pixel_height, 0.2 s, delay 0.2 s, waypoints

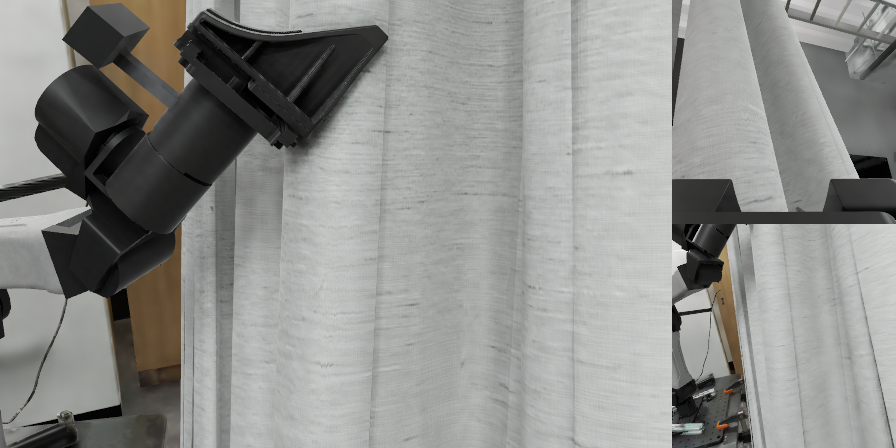R 21 47 435, 67 -73 10, 11 -3 -99, 18. Camera 708, 0 38 92, 100 0 0

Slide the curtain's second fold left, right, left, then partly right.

R410074649504507506482
